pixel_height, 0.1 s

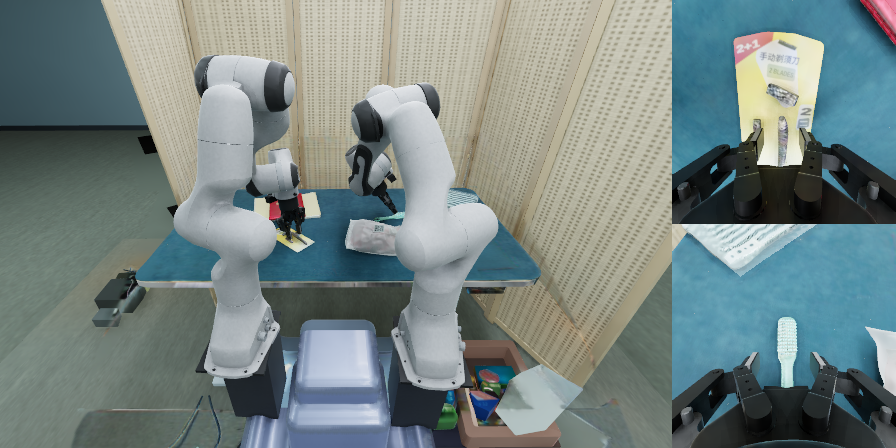R 238 675 1211, 55 83 13, 24 -1 -97, 60. L -168 696 1048, 11 99 -11, 64 2 77, 42. Camera 728, 0 53 85, 100 0 0

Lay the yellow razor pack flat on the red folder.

R391207053500500500501 L294232032503502500496
